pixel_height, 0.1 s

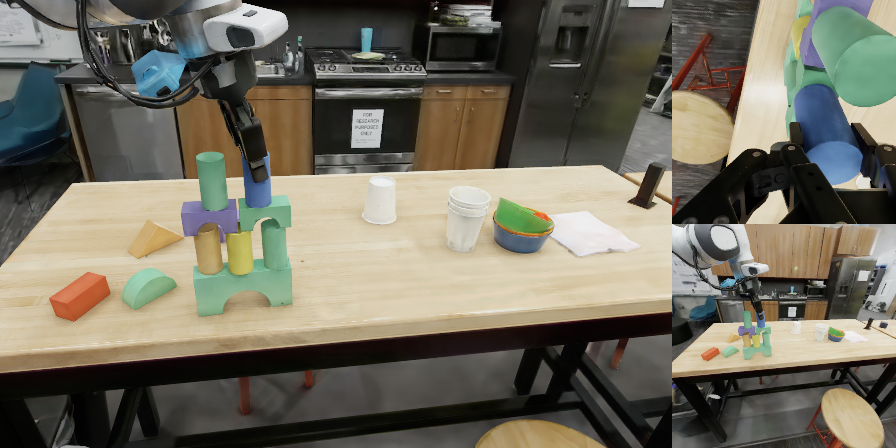R -107 243 579, 21 97 12, -41 -2 91, 38. Camera 487, 1 50 87, 100 -3 0

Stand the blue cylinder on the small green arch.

R255168244500500500469
